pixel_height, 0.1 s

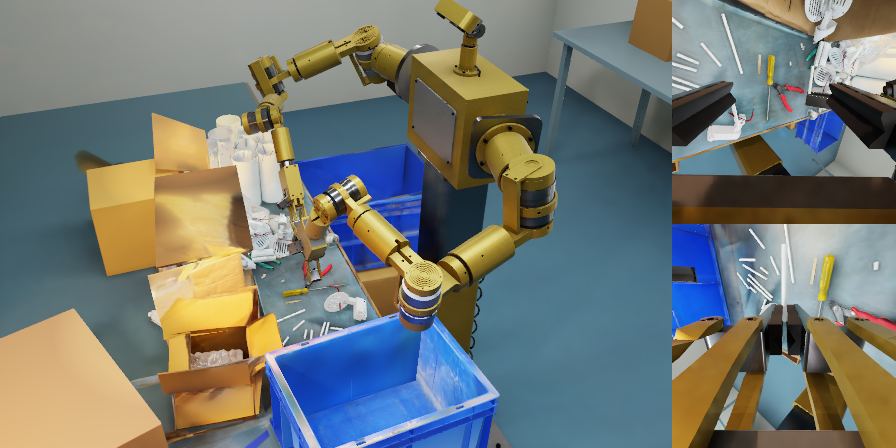R -86 1185 1620, 21 77 -60, -27 64 72, 4. L -88 1137 1496, -17 80 57, -31 -60 74, 91. Camera 1330, 0 56 83, 100 0 0

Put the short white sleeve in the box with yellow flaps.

R305247145500500500496 L297257175506501504500
